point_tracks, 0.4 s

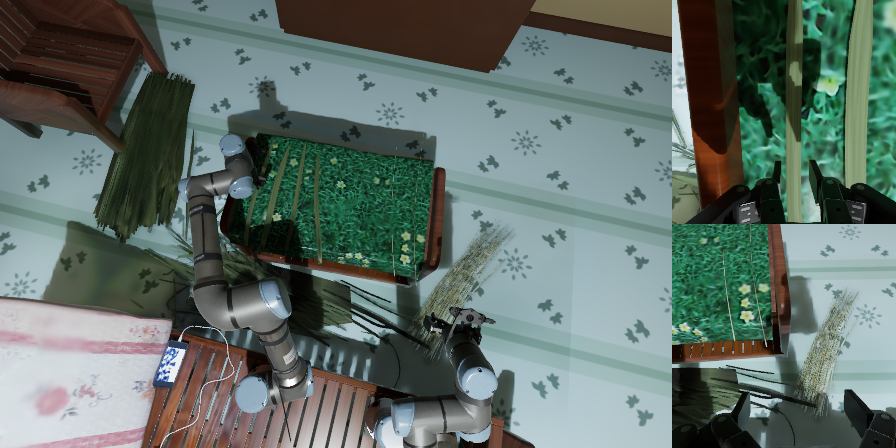R 329 281 1035, 10 -15 98, 97 23 -6, 88. L -324 -152 1379, 0 31 95, 98 21 -7, 30. Camera 1696, 0 -31 -95
0: (456.5, 337.6, 0.917)
1: (428.9, 314.2, 1.038)
2: (464.8, 323.1, 1.032)
10: (246.7, 172.0, 1.265)
11: (260.2, 187.0, 1.377)
12: (248.1, 184.5, 1.381)

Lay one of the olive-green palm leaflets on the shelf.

10: (247.4, 172.4, 1.271)
11: (260.7, 187.4, 1.383)
12: (248.7, 184.9, 1.386)
